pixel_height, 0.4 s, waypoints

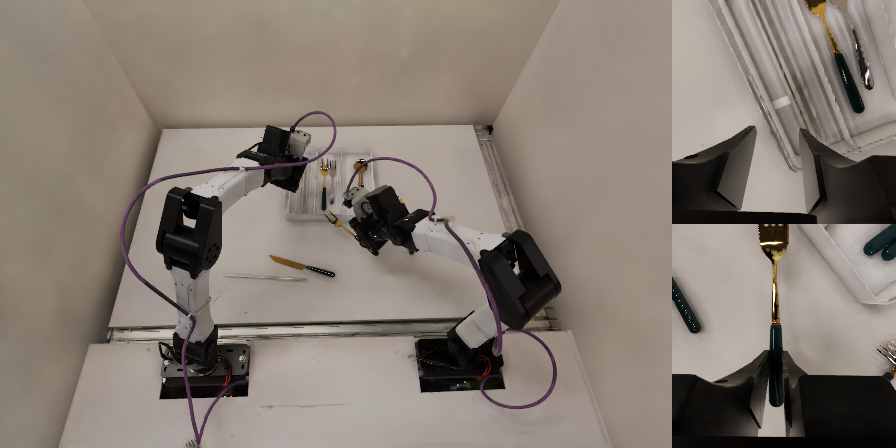R 82 874 478, -45 79 41, 68 1 73, 12. L -125 851 657, 24 78 58, 90 4 -43, 39. Camera 954, 1 86 52, 100 -1 0

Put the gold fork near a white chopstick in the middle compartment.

R361232103498508499488 L284200105497542503501
